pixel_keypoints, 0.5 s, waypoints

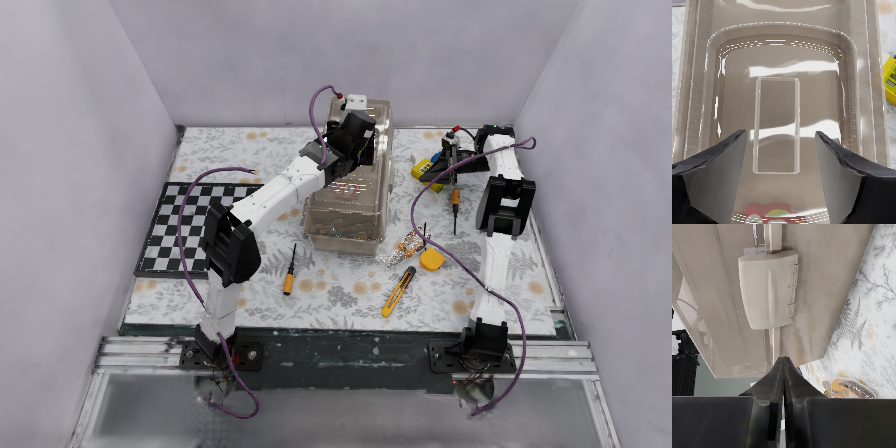R 245 -132 1039, -96 5 28, 27 50 82, 0. L 43 -189 954, 13 -47 88, 99 7 -11, 58. Camera 947, -2 -52 -86

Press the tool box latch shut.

R632422496587425493587432493 L504403431528383440493379440
